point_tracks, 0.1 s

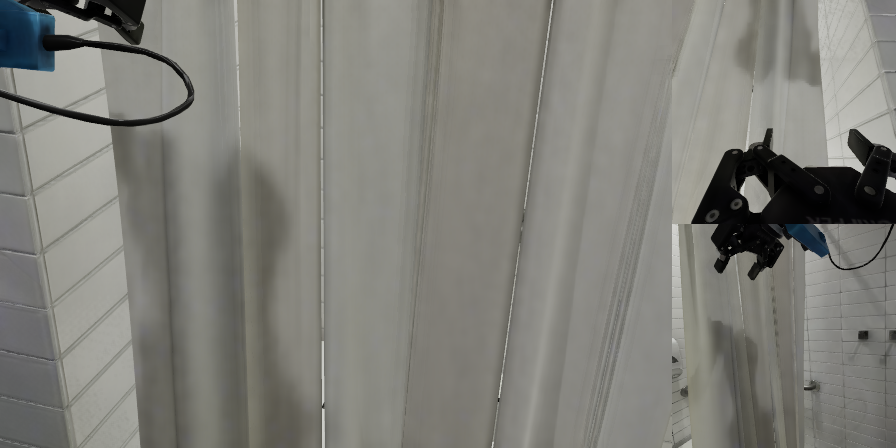R -220 -173 759, 24 24 94, -95 -12 28, 85. Camera 1156, 0 -90 -43
0: (14.6, -37.7, 0.646)
1: (145.4, 36.5, 0.745)
2: (44.8, 29.6, 0.774)

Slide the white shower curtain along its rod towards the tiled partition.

done
